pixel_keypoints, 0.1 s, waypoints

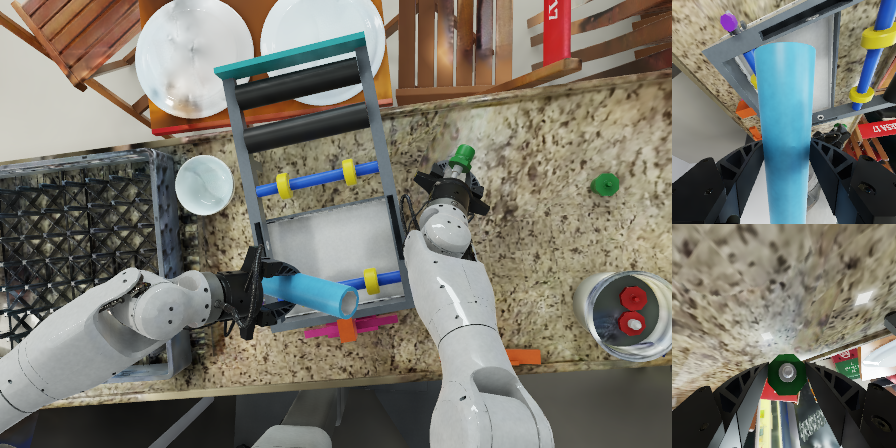R 242 -111 1006, 30 -59 75, -90 -45 1, 44. L -73 108 873, 68 0 73, 11 -99 -10, 52. Camera 1101, -12 0 -99

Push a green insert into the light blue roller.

R626486413613456446605447440 L401606500459581502458607498
